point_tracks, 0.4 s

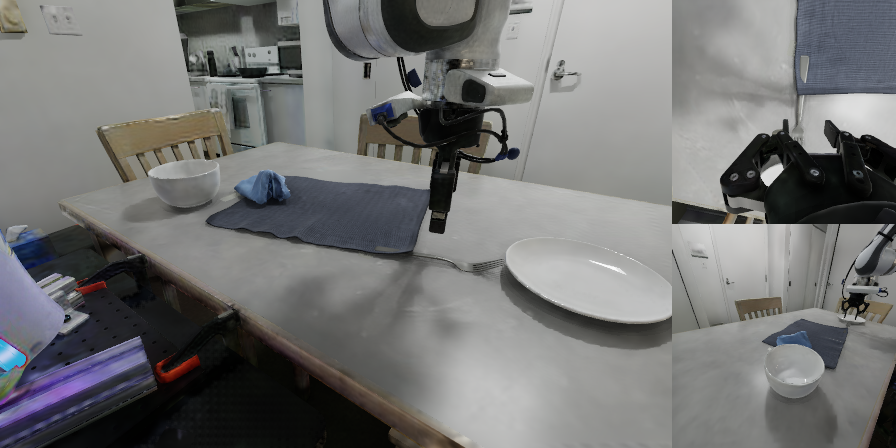R 157 -8 506, 1 90 44, 35 -41 84, 54. Camera 299, -2 -89 -45
0: (450.1, 139.2, 0.454)
1: (436.5, 229.0, 0.475)
2: (441.1, 209.5, 0.538)

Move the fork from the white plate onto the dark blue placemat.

0: (437.5, 174.6, 0.478)
1: (425.9, 258.5, 0.500)
2: (432.4, 236.3, 0.562)
